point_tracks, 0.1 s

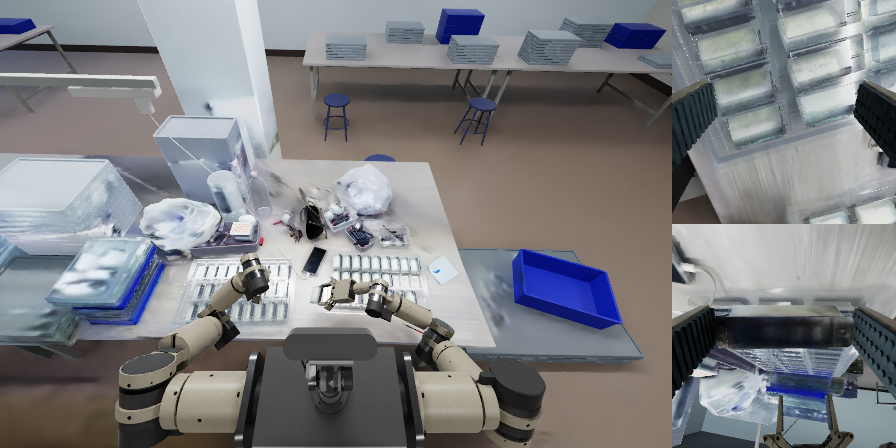R -65 299 1150, -71 28 65, -18 82 -55, 72. L -298 276 1127, -8 52 85, 22 -82 52, 75. Camera 1184, 2 -65 -76
0: (341.1, 291.7, 1.072)
1: (322.9, 284.8, 1.175)
2: (318.2, 305.7, 1.125)
10: (259.2, 280.9, 1.025)
11: (267.8, 280.1, 1.152)
12: (259.5, 302.1, 1.102)

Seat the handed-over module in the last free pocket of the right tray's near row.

0: (357.6, 290.6, 1.080)
1: (337.7, 285.2, 1.181)
2: (334.4, 304.3, 1.133)
10: (249.0, 279.7, 1.022)
11: (258.6, 279.1, 1.149)
12: (249.9, 301.1, 1.099)
